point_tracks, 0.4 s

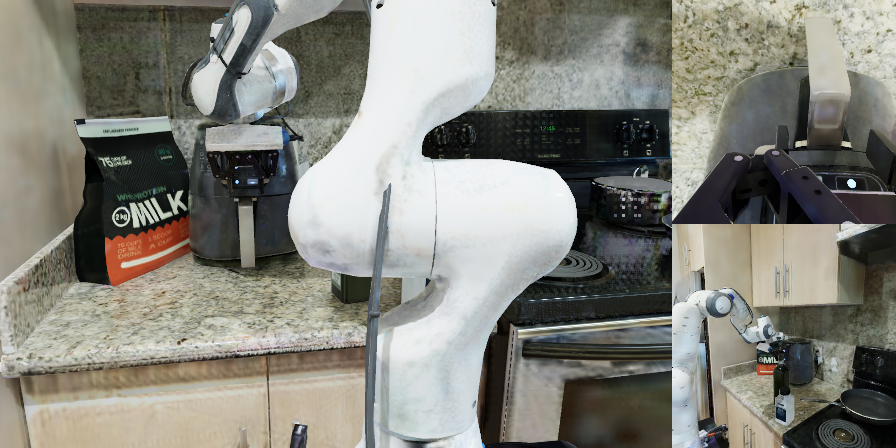R -187 -72 1094, -4 80 60, -99 4 -11, 61. Camera 398, 0 -97 -25
0: (242.3, 137.9, 1.022)
1: (265.7, 188.9, 1.098)
2: (226.6, 190.0, 1.089)

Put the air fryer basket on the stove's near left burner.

0: (242.3, 153.8, 1.047)
1: (264.0, 205.6, 1.114)
2: (225.7, 206.7, 1.103)
